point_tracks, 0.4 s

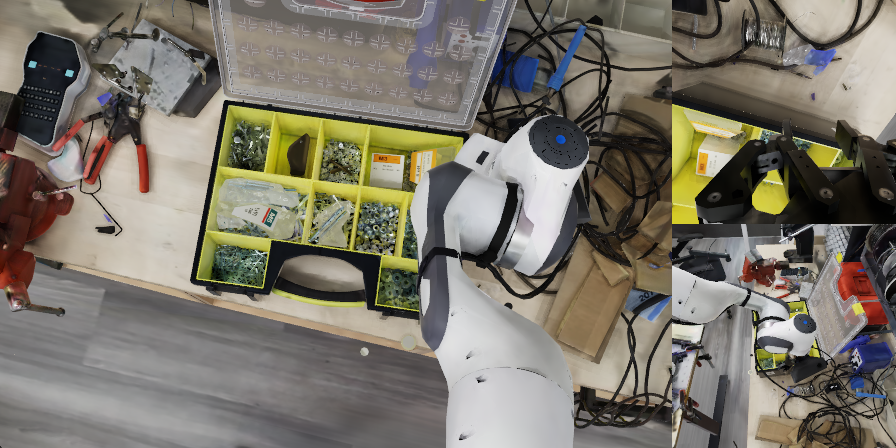R 228 -1 1124, -5 27 96, 19 95 -25, 48. Camera 1247, 0 -21 -98
0: (502.5, 200.5, 1.009)
1: (476.3, 202.7, 1.133)
2: (486.5, 244.0, 1.116)

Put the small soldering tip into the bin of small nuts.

0: (509.2, 225.4, 1.097)
1: (474.7, 226.8, 1.219)
2: (495.8, 261.2, 1.206)
